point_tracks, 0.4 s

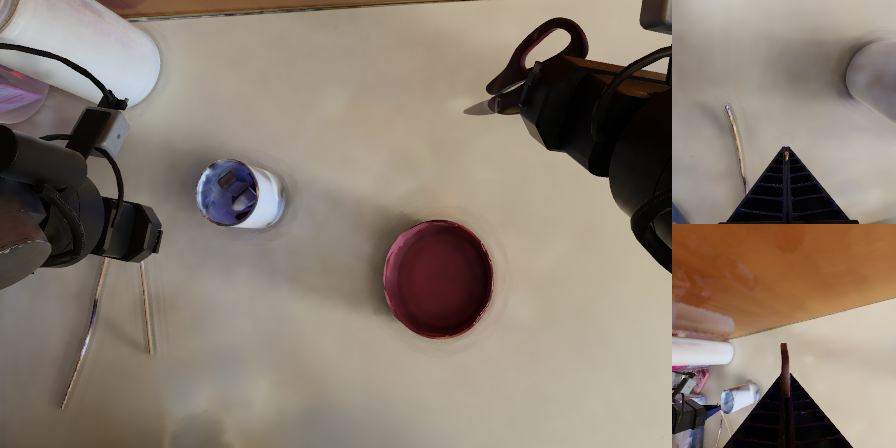R 154 -113 616, -25 -52 81, 94 8 34, 6. L -205 12 884, 24 6 97, 95 18 -25, 2. Camera 861, -24 -8 -97
0: (635.0, 142.1, 0.518)
1: (531.3, 67.1, 0.611)
2: (561.2, 72.0, 0.620)
10: (80.7, 229.8, 0.768)
11: (151.4, 237.7, 0.881)
12: (132.4, 233.8, 0.887)

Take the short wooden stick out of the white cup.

0: (634.9, 142.1, 0.518)
1: (534.8, 67.6, 0.612)
2: (558.0, 71.5, 0.619)
10: (95.1, 219.2, 0.789)
11: (161.3, 229.1, 0.903)
12: (144.7, 225.7, 0.908)
